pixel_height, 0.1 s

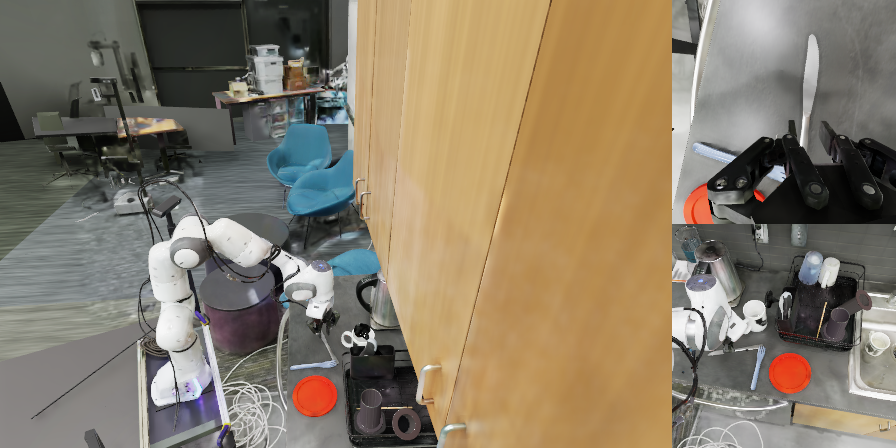R -49 1142 1069, 0 100 3, 90 -1 44, 33. Camera 1205, 0 51 86, 100 0 0

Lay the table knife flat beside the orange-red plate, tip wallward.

R326336046497503500499
